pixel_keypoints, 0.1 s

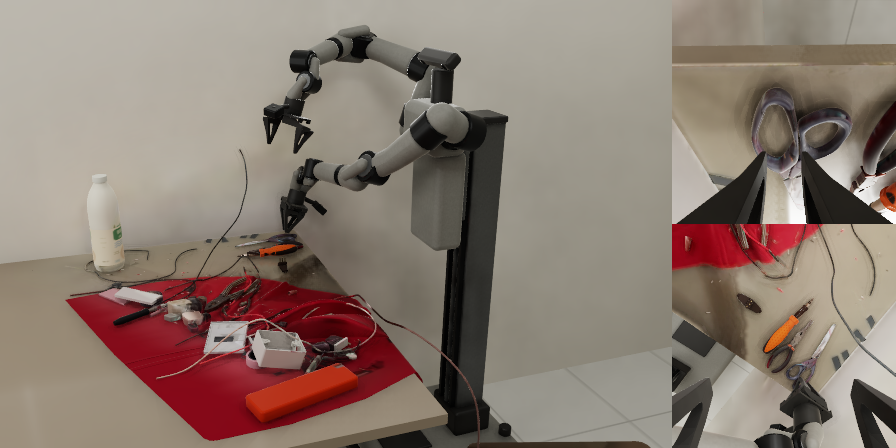R -150 -223 1956, -28 94 20, -83 -34 43, 89. L -160 14 2251, -30 93 22, 33 32 -89, 21. Camera 820, 0 -94 -34

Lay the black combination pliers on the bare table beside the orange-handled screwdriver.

L461445492452500489448493493
